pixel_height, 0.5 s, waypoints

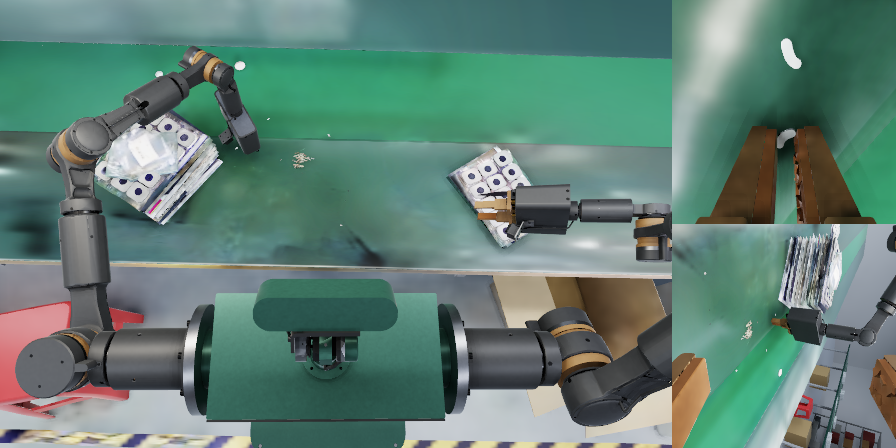R 295 856 324, -92 37 13, -37 -93 5, 48. L -223 1110 610, 0 100 0, -49 0 87, 5. Camera 1122, 1 94 33, 100 -1 0

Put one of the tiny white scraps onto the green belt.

R483211265500500500499 L243136042500499499495
